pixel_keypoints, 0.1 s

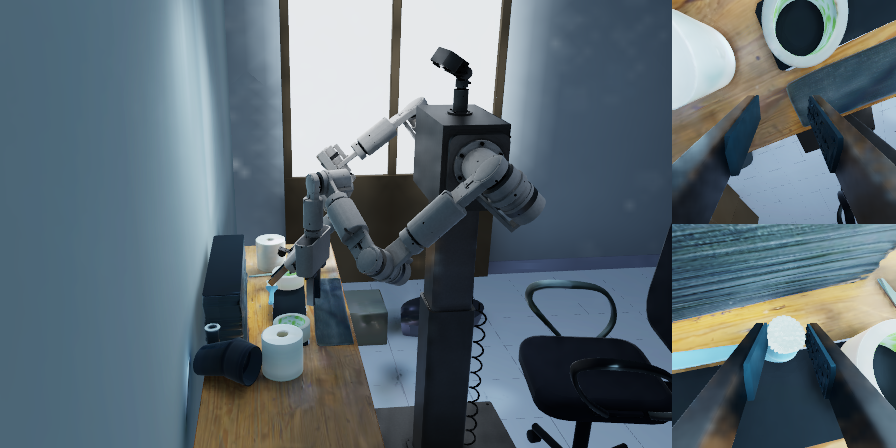R -195 172 2024, -67 67 33, 12 -34 93, 30. L -60 197 1729, -1 94 34, 32 -32 89, 37. Camera 928, 0 -94 -34

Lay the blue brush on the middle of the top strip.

R476552497451592503452588489 L478548500481601502473617498
